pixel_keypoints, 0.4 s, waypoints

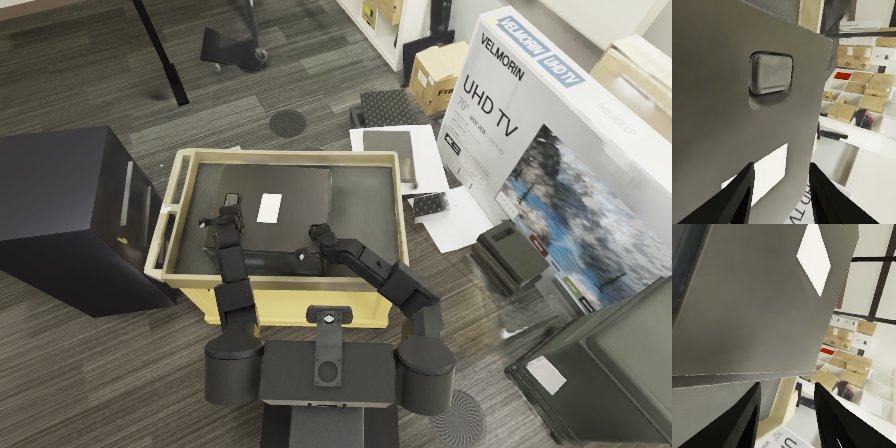R -72 26 1317, -39 -35 85, -30 -83 -48, 40. L -360 -47 1367, -4 -42 91, -5 -91 -42, 39. Camera 1425, 0 -49 -87

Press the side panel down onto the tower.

R499554468488540471483515464 L381519468389481466391508472
